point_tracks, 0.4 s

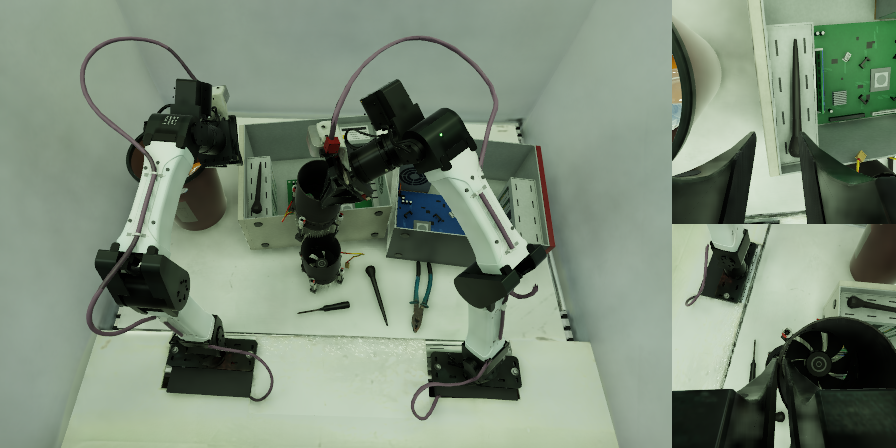R -21 -44 714, -85 41 34, -22 -85 47, 5. L -236 -144 898, 11 -11 99, 99 -9 -12, 34. Camera 990, 0 -48 -88
0: (383.9, 169.1, 0.673)
1: (325.8, 205.3, 0.708)
2: (322.9, 193.8, 0.720)
10: (208.6, 157.3, 0.780)
11: (242.8, 158.6, 0.895)
12: (220.1, 161.3, 0.901)

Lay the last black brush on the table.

0: (351.5, 191.4, 0.649)
1: (294.7, 226.0, 0.692)
2: (293.3, 216.3, 0.702)
10: (207.2, 160.3, 0.777)
11: (241.9, 162.4, 0.893)
12: (219.2, 165.2, 0.899)
